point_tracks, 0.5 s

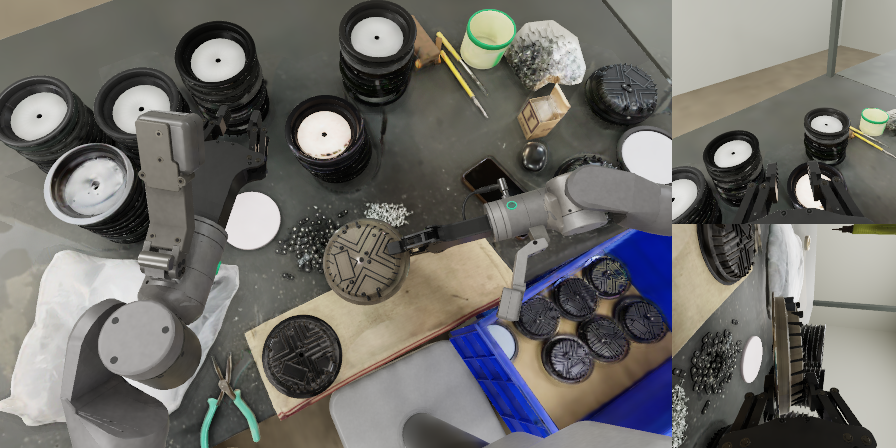R 93 40 655, -94 27 22, -29 -21 -93, 29. L -107 -116 479, 18 -86 48, 98 16 -7, 29. Camera 790, -1 -32 -95
0: (477.0, 229.0, 0.628)
1: (399.7, 252.4, 0.678)
2: (394.8, 247.4, 0.632)
10: (205.1, 210.9, 0.422)
11: (261.0, 122.8, 0.477)
12: (218.3, 116.4, 0.481)

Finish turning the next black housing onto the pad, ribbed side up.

0: (477.5, 266.2, 0.666)
1: (410.2, 297.6, 0.711)
2: (407.1, 297.8, 0.693)
10: (205.1, 210.8, 0.422)
11: (261.2, 122.8, 0.477)
12: (217.9, 116.3, 0.481)
